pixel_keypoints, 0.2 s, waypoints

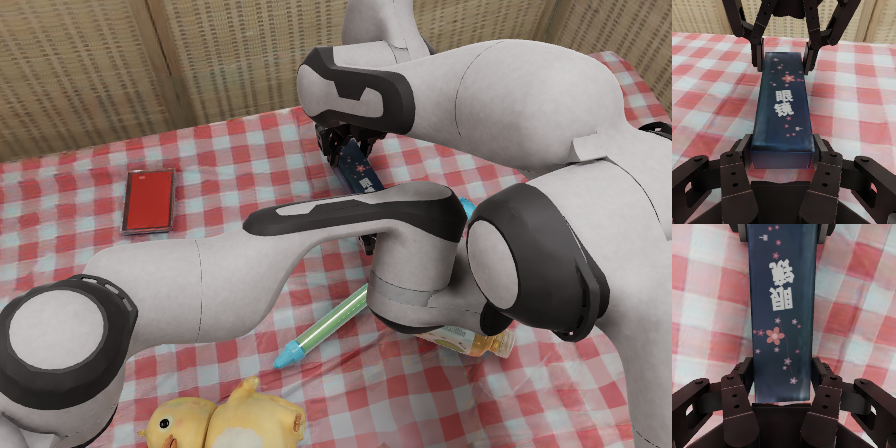R 23 -121 1032, -11 55 83, -90 30 -32, 50. L 74 -17 987, -37 -36 86, 91 -35 25, 50. Camera 867, 0 -51 -86

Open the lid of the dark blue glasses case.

R542312514521391495507394501 L580528501552482496536493506
